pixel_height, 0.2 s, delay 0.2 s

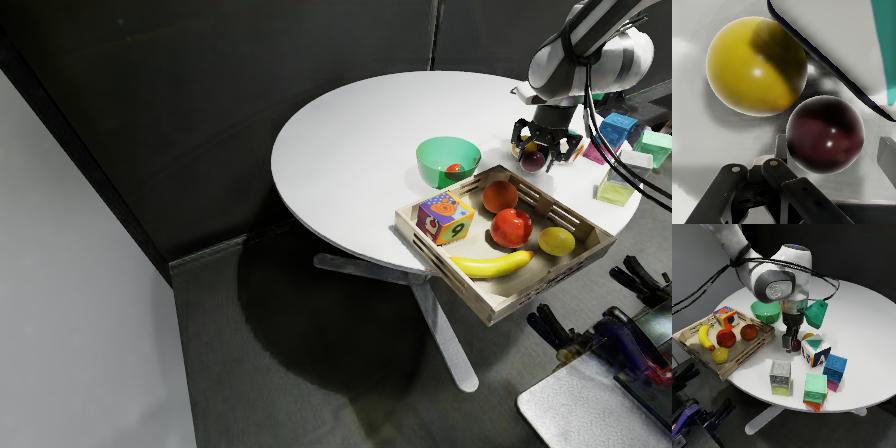R 455 527 691, 0 100 -2, 69 -2 -73, 68. Camera 554, -6 71 70, 100 8 0

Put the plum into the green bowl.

R531164020503500500496
